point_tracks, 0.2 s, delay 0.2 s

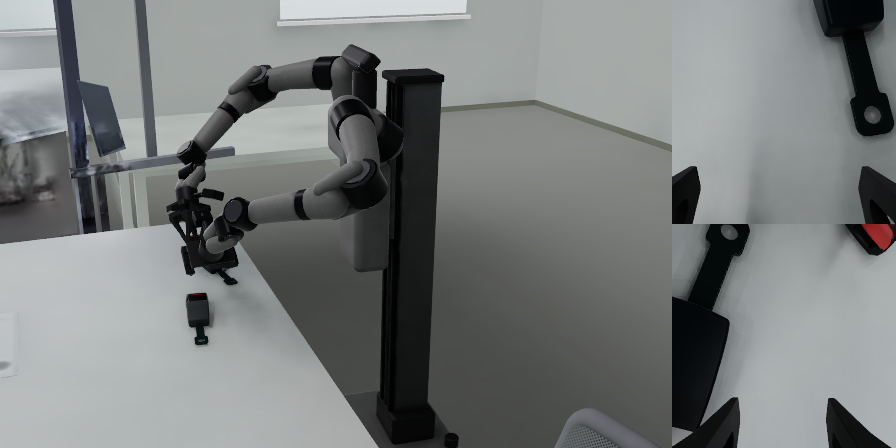R -365 38 2042, 18 93 -32, -58 -17 -80, 41. L -307 106 1906, -24 49 84, 93 -14 35, 75. Base. Camera 825, 0 -94 -34
0: (187.2, 195.7, 2.081)
1: (201.4, 240.7, 2.066)
2: (184.2, 237.1, 2.017)
10: (212.5, 244.9, 1.805)
11: (226.4, 265.4, 1.922)
12: (187.0, 271.8, 1.889)
base: (0.000, 0.000, 0.000)

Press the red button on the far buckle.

0: (188.5, 203.0, 2.032)
1: (199.8, 249.5, 2.015)
2: (188.1, 245.3, 1.970)
10: (208.8, 252.0, 1.764)
11: (224.7, 272.7, 1.881)
12: (183.6, 278.5, 1.850)
